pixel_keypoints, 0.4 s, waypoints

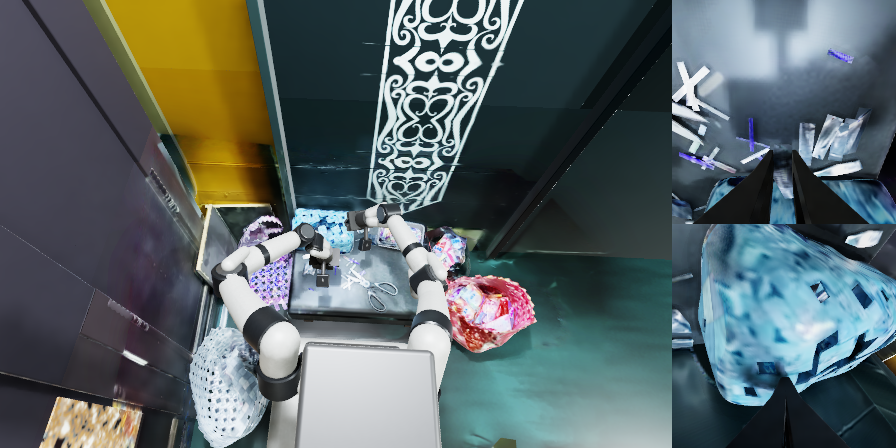R 38 -3 1425, -56 13 82, -82 8 -57, 0. L -38 154 1386, 1 49 87, -100 -4 3, 14. Camera 1340, 0 -51 -86

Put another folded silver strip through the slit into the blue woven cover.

R531492500512499500508499500 L488544499486566498492566499
